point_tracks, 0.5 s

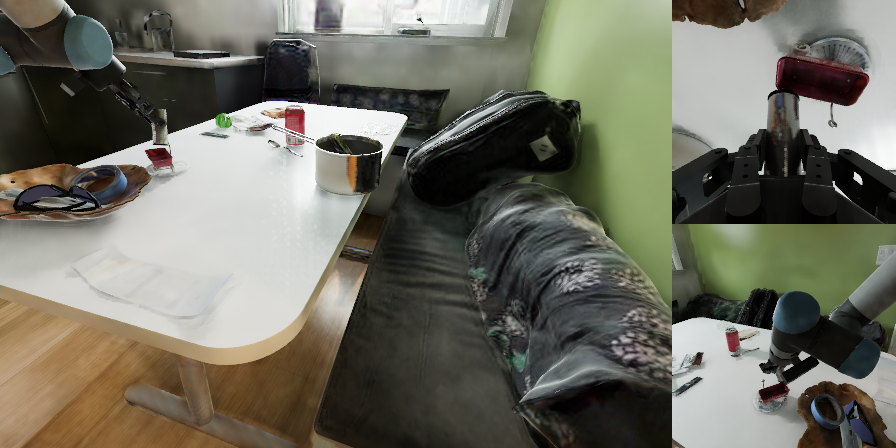R -424 -243 768, 49 60 64, -66 -23 72, 30. Camera 330, 4 -86 -50
0: (107.9, 75.3, 0.692)
1: (158.4, 120.6, 0.751)
2: (152.8, 120.6, 0.786)

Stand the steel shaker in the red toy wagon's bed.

0: (94.2, 88.9, 0.715)
1: (148.0, 125.2, 0.794)
2: (146.6, 123.4, 0.808)
